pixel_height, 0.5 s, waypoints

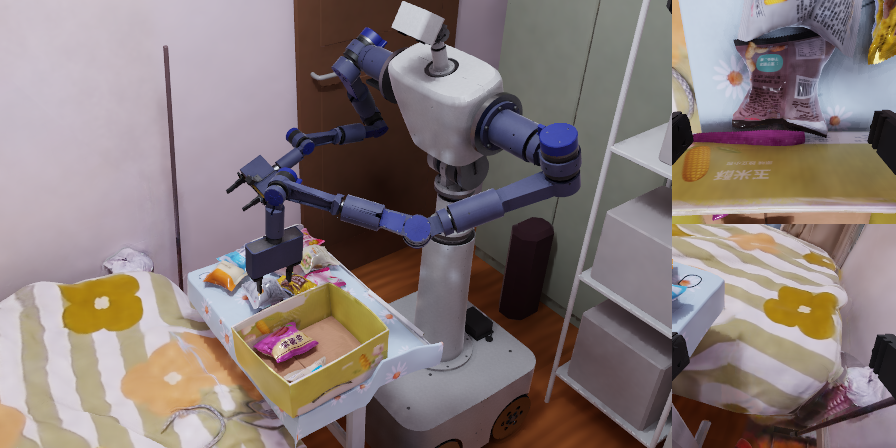R -312 1190 1882, -77 37 -52, -62 -28 73, 82. L -162 1168 1432, -6 100 7, 82 1 58, 82. Camera 1315, 0 56 83, 100 0 0

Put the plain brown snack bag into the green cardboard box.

R238199125500500500500 L276301081500499499501
